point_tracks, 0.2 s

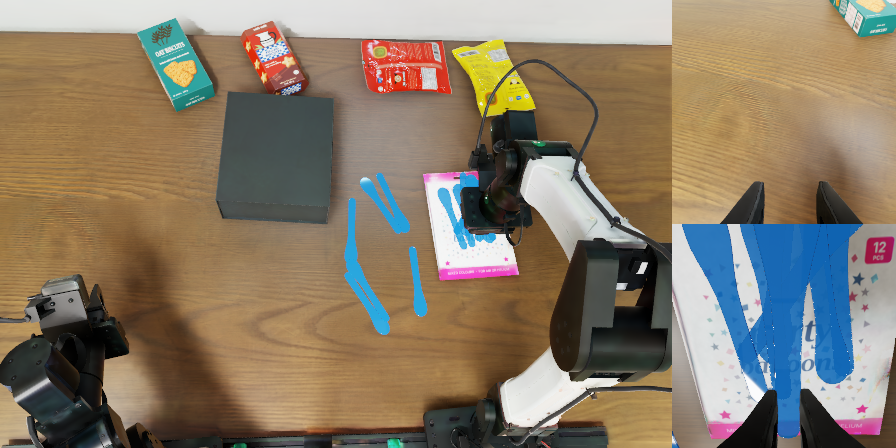R 238 1 940, -7 32 95, 100 -3 8, 11. L -340 98 775, -23 -66 72, 97 -20 13, 25. Camera 924, 7 -34 -94
0: (504.9, 199.0, 0.827)
1: (470.5, 225.2, 0.939)
2: (488.8, 224.6, 0.942)
10: (79.2, 369.2, 0.689)
11: (104.1, 291.9, 0.778)
12: (70.5, 298.9, 0.772)

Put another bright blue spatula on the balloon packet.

0: (501.2, 207.7, 0.844)
1: (463.3, 235.7, 0.953)
2: (490.8, 234.6, 0.958)
10: (79.2, 369.2, 0.689)
11: (104.3, 291.8, 0.778)
12: (70.3, 299.0, 0.772)
